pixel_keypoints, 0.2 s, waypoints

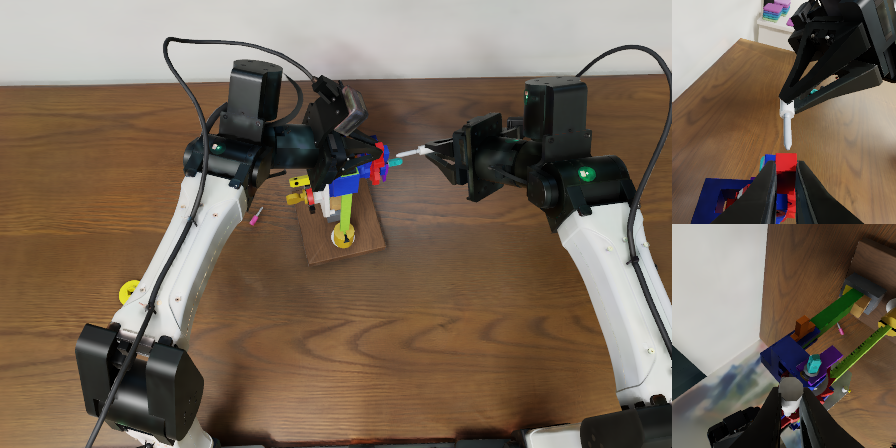R 138 -104 726, -63 -23 74, 16 89 42, 11. L 50 -102 708, 92 -3 38, 23 84 -50, 10. Camera 932, 0 -38 -93

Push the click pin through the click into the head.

R672408500597380503598400497 L450373492537386488533371484
